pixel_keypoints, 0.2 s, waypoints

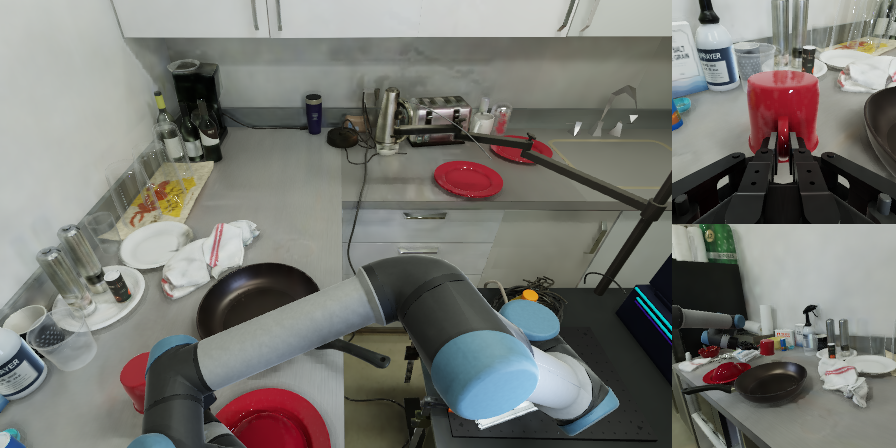R -312 329 686, -70 -10 71, 66 -47 59, 9. Camera 801, 0 -78 -62

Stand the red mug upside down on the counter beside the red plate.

R361815506328773509338761501
